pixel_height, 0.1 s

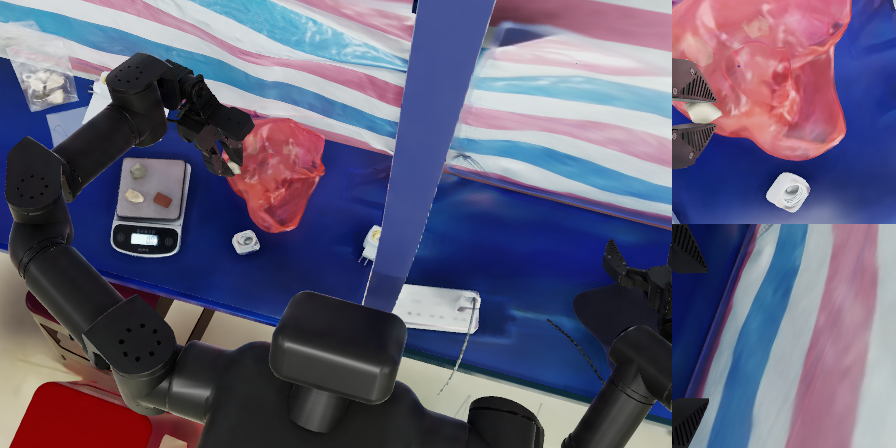R 536 1407 461, -8 59 81, 99 -2 12, 108. L -204 1503 637, 23 96 -14, -56 1 -83, 20. Camera 1572, 0 95 32, 100 0 0

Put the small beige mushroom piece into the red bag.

L258173062500497502497
